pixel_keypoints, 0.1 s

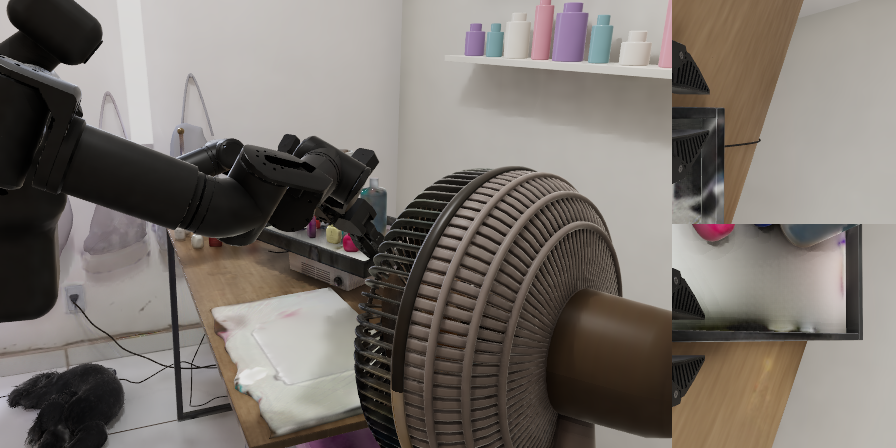R 96 68 1286, 45 59 68, 72 21 -66, 30. L -42 -62 1685, 57 37 73, 71 21 -67, 30. Camera 569, 0 -95 -30

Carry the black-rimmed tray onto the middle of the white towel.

R520501502539548494547551509 L460443500487471506483469494
